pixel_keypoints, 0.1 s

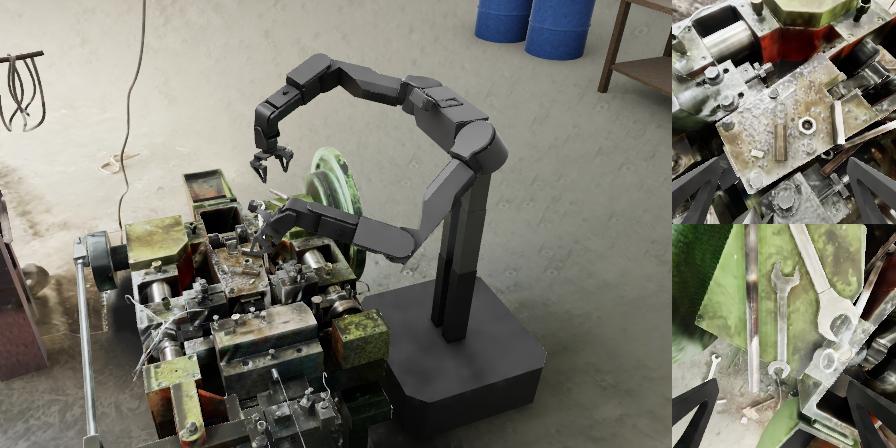R -216 -174 2081, 13 88 46, -65 43 -63, 100. L -233 53 1789, -65 53 54, 23 -54 81, 100. Camera 1155, 0 -83 -56

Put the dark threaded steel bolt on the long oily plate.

R433379500452416502426437499 L448496499431509501417545497
